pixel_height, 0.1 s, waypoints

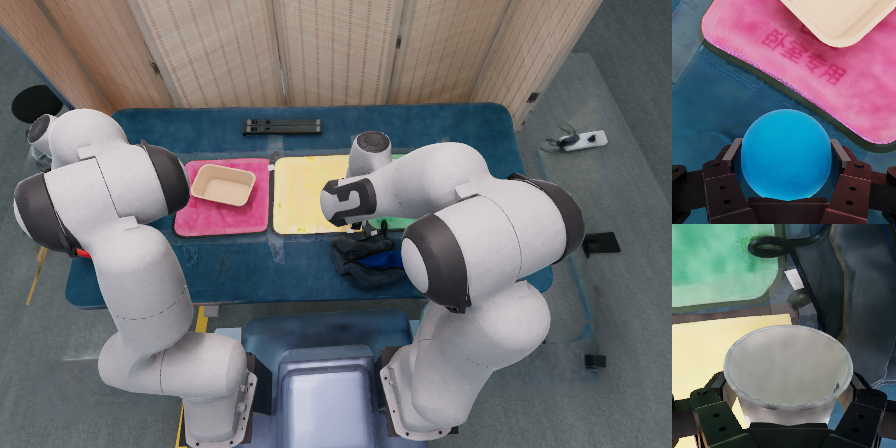R 61 979 538, -6 100 2, -8 1 -100, 67. L -544 970 623, 25 95 17, 56 0 -83, 54. Camera 1081, 1 89 46, 100 -1 0

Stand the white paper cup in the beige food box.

R354213107499482497501 L145186112500500500501
